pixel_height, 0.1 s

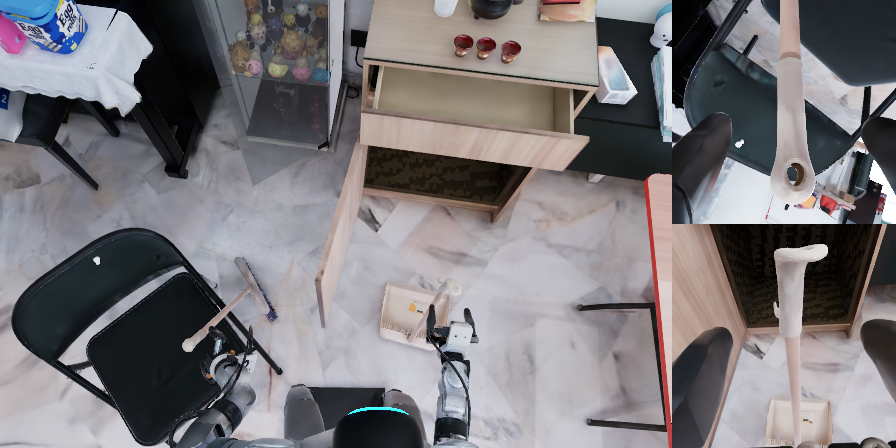R 260 1127 224, 12 34 93, 99 1 -13, 69. L -315 1165 151, -58 66 47, -22 43 -88, 69. Camera 1869, -1 93 37, 100 1 0

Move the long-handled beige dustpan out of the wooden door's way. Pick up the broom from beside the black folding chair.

R448308734499499500500 L206346690498500498500
